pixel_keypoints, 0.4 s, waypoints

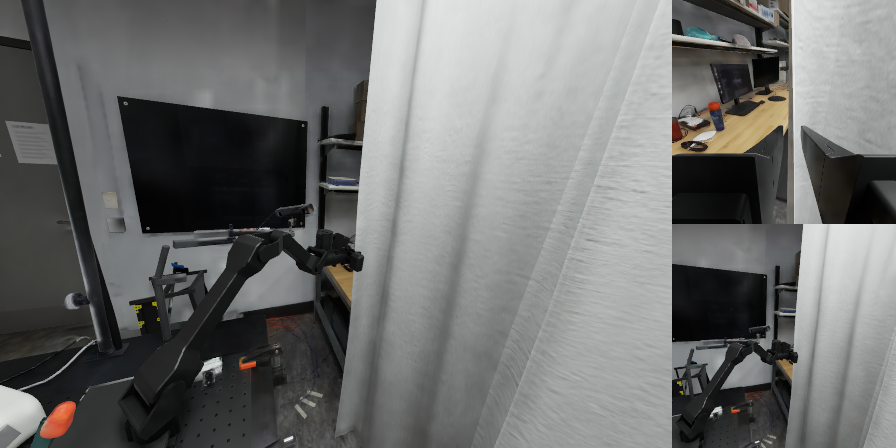R 85 116 865, 77 -5 64, 63 25 -74, 16. Camera 504, 7 -96 -27

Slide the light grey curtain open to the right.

R499548508518539512526545501
